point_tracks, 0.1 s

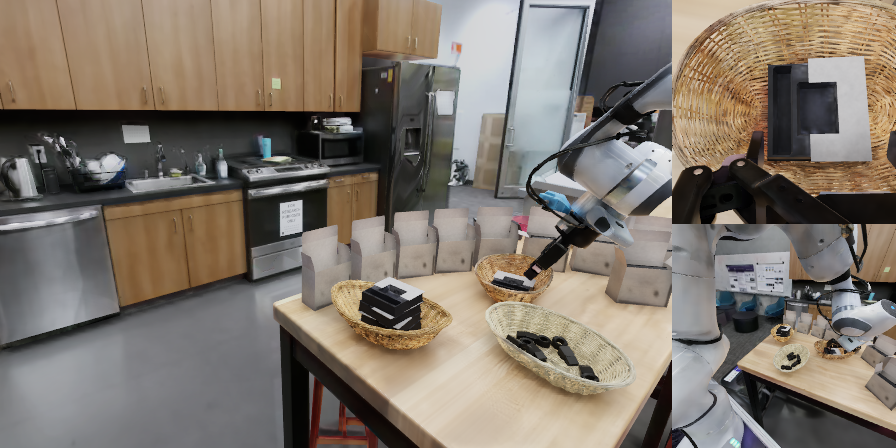R 448 114 855, -49 73 47, 58 -12 80, 88. Camera 423, 1 -95 -31
0: (570.7, 236.1, 0.799)
1: (525.5, 278.7, 0.812)
2: (533.1, 268.0, 0.899)

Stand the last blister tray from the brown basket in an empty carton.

0: (570.0, 236.4, 0.800)
1: (524.0, 278.0, 0.813)
2: (532.4, 268.7, 0.899)
